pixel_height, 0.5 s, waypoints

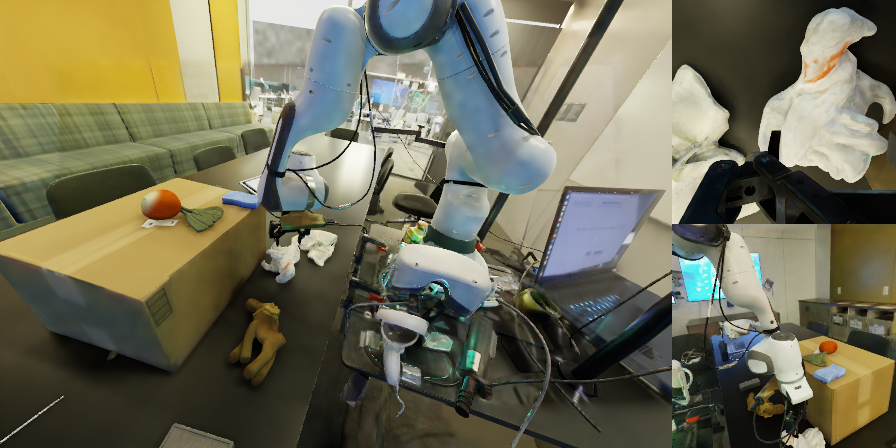R -103 502 642, -9 99 6, -91 -6 -41, 75. Camera 625, 8 52 85, 99 -15 0

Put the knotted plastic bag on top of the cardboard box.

R286259098491542491499
